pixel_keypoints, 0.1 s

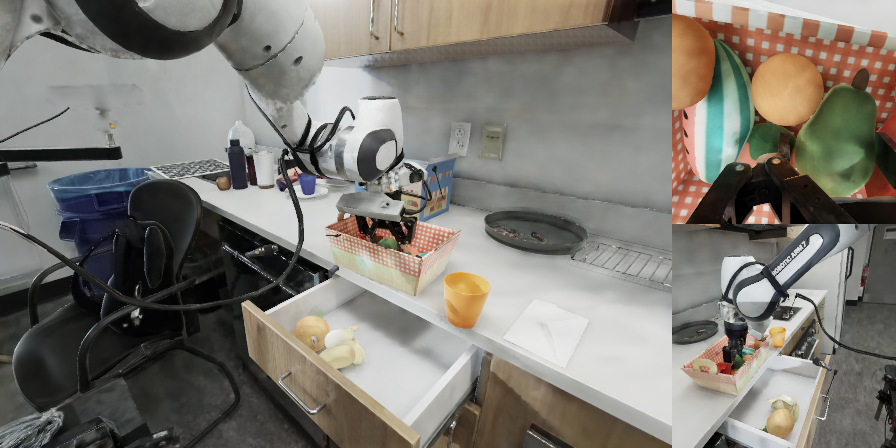R 121 60 781, 13 85 52, -85 -18 50, 63. Camera 587, -2 -93 -36

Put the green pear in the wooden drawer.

R548472497565544500536533495
